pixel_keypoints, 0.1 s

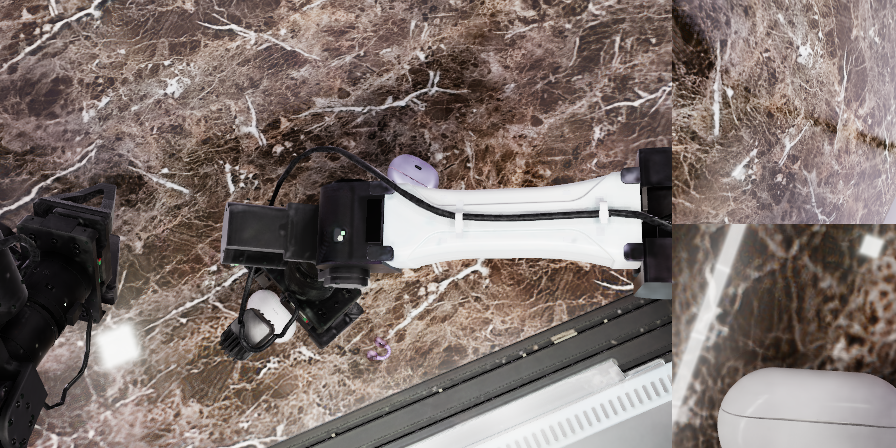R -50 97 726, -26 47 84, -69 -71 18, 82. L -227 -6 609, 15 -58 80, 16 -79 -59, 60. Camera 753, 0 -19 -98

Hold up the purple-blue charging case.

R485537450487660454425555455 L207614500269439498274540502
